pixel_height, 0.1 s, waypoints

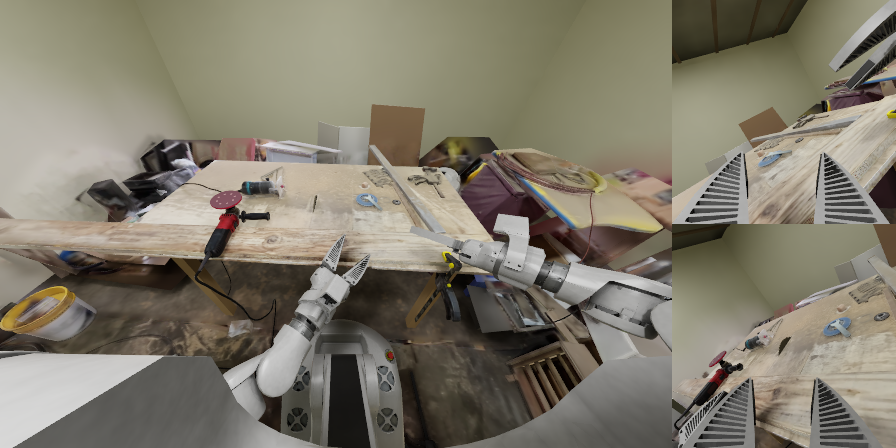R 243 377 380, -63 27 73, 71 57 41, 68. L 55 432 366, 50 -3 86, 77 46 -44, 84. Base. Camera 552, 0 67 74, 100 0 0

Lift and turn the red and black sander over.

R414227184500491511507 L338239140499489489505 B499501500
